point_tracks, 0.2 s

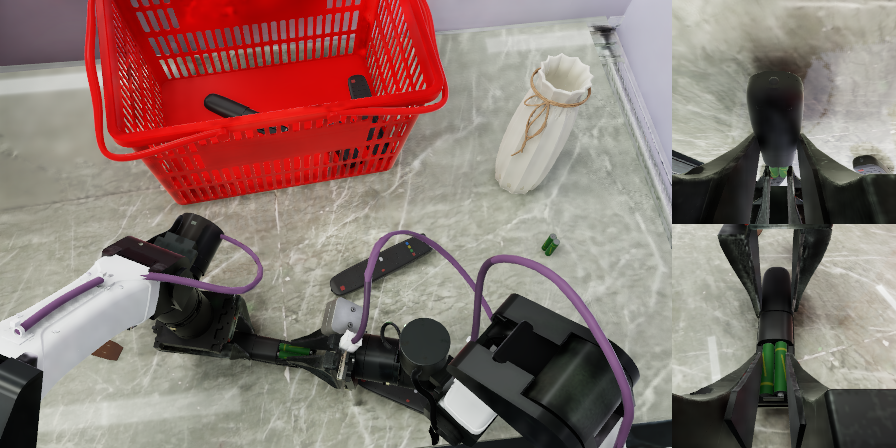R -54 171 840, -97 -13 19, 21 -88 43, 20. L -132 163 859, 16 46 87, 18 -88 44, 33. Camera 870, 0 -44 -90
0: (384.1, 366.9, 0.817)
1: (292.7, 365.4, 0.832)
2: (299.6, 337.0, 0.849)
10: (210.5, 312.6, 0.755)
11: (244.7, 324.1, 0.871)
12: (235.2, 361.0, 0.848)

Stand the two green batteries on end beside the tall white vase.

0: (384.2, 363.4, 0.800)
1: (292.5, 354.4, 0.818)
2: (296.1, 339.8, 0.827)
10: (211.0, 313.4, 0.758)
11: (242.2, 335.9, 0.867)
12: (238.5, 349.8, 0.858)
